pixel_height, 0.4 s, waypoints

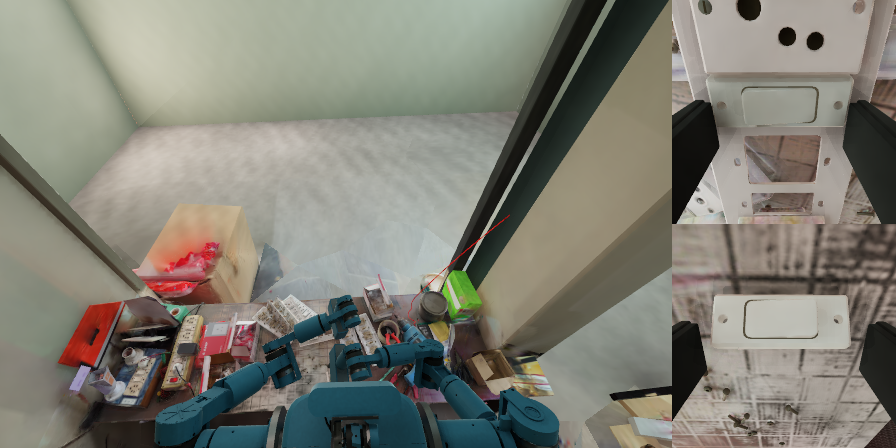R -47 1234 326, -27 96 -2, 7 0 -100, 68. L -37 1210 517, -16 98 9, 24 13 -96, 56. Camera 1265, -2 73 69, 100 2 0

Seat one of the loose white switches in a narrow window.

R331377031500500500481 L334327055500500500515
